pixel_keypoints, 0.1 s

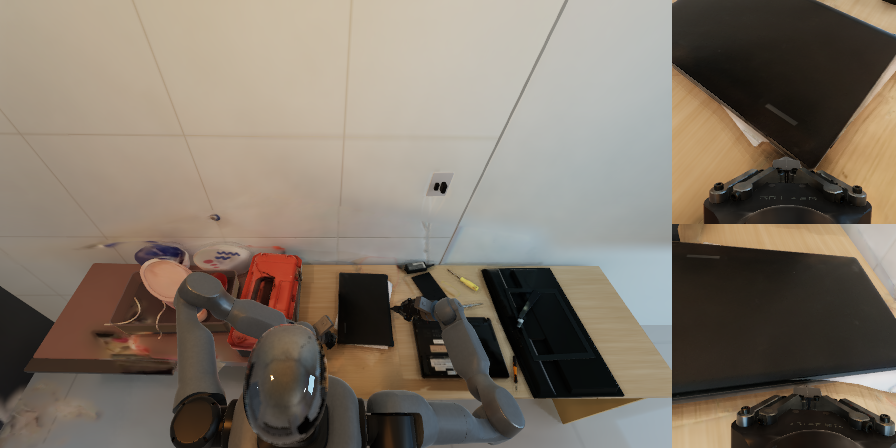R 244 373 1354, -56 20 81, 31 -85 42, 0. L -1 463 1264, 38 32 87, 58 65 -49, 0. Camera 1269, 3 -67 -74

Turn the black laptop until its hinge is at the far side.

R574625501553628502554621502 L489671496502674495499668496
